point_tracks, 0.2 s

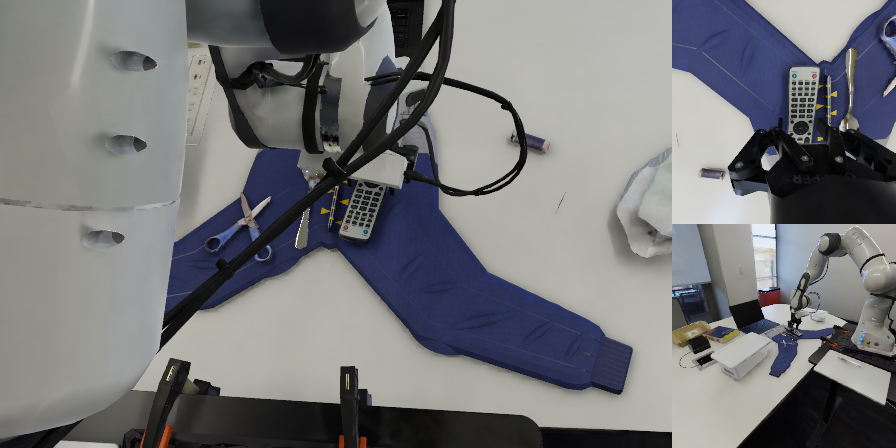R 55 -61 976, 11 52 84, -94 -21 26, 62. Camera 850, -13 -52 -85
0: (366.7, 133.1, 0.875)
1: (398.8, 189.2, 0.965)
2: (346.9, 178.7, 0.986)

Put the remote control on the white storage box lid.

0: (367.8, 136.7, 0.891)
1: (399.6, 191.1, 0.982)
2: (348.7, 180.8, 1.003)
